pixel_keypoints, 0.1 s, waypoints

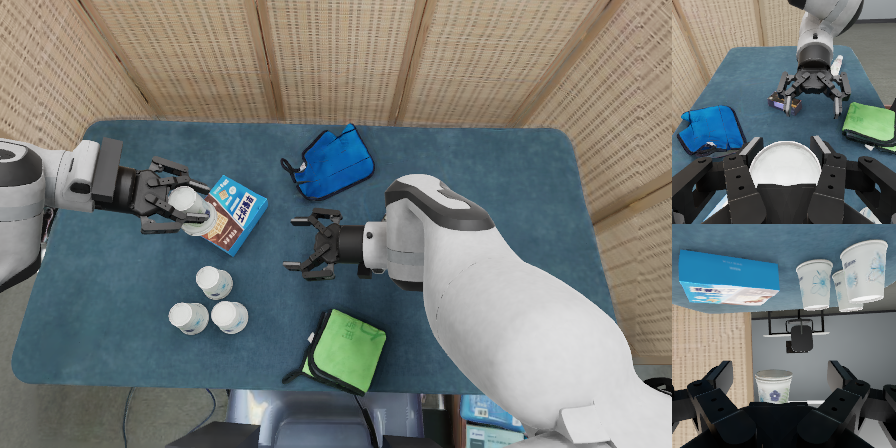R -91 39 734, -96 -1 27, -12 91 -40, 85. L -244 -38 652, 86 15 50, 3 94 -34, 45. Camera 873, 2 -36 -93

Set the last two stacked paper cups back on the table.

R504525486455491501443556502 L268436523341483519346439518
